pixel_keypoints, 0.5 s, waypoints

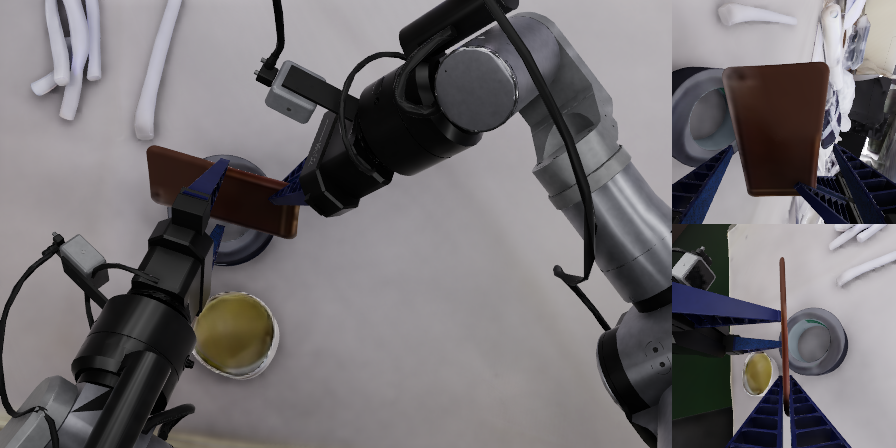R -58 -30 871, -73 30 62, 24 -74 63, 8. L -119 -24 884, 25 -74 63, 14 -61 -78, 103. Camera 1003, 0 -17 -99

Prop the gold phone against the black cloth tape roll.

R532393500439466502444445496 L288625467336417467336537474
